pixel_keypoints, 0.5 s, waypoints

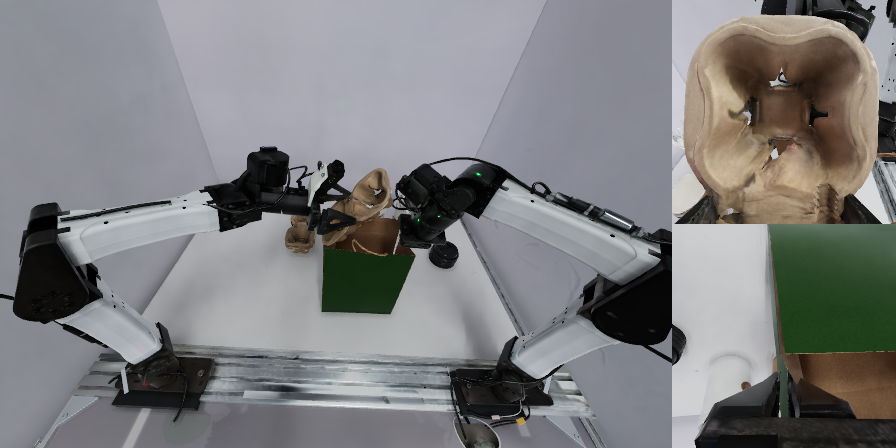R 178 49 614, -16 43 89, -99 -9 -13, 5. L 29 -36 535, 96 9 25, 9 79 -61, 71. Camera 696, 3 -74 -67

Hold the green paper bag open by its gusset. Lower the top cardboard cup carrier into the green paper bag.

R593497500572528498565528499 L462484547514521570509480562
